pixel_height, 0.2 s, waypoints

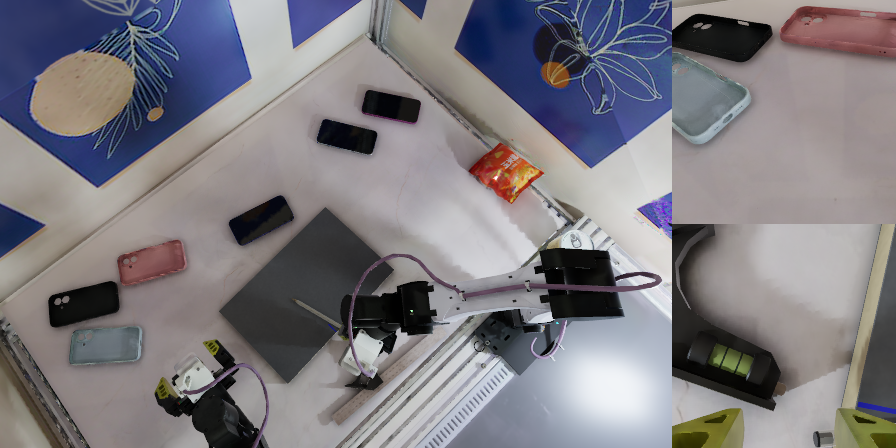R 41 954 36, -41 87 -27, -84 -24 49, 33. L -297 915 -10, -67 38 63, 72 14 68, 93. Camera 999, 0 96 29, 100 0 0

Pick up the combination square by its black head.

R356347065513456497501 L187363084
